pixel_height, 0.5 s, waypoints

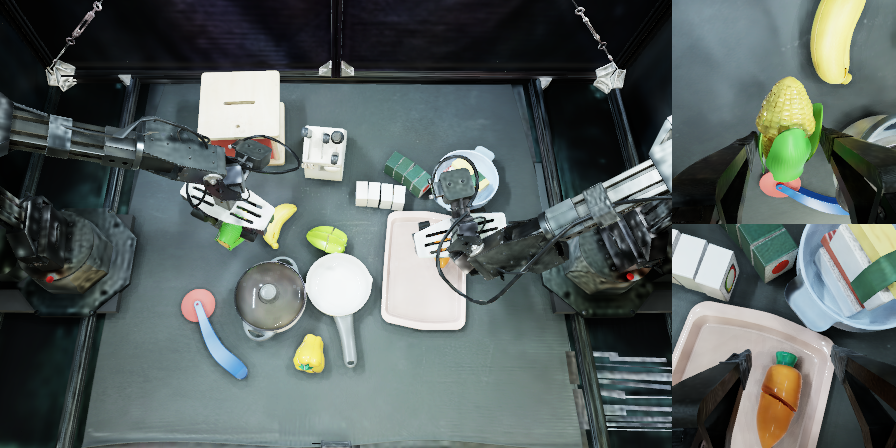R 204 845 368, -6 78 62, 98 -9 20, 60. L -172 827 345, -2 100 0, 91 1 -41, 48. Camera 900, 1 92 40, 100 -1 0

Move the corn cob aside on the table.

R445223054500500500500 L237228078500499497490
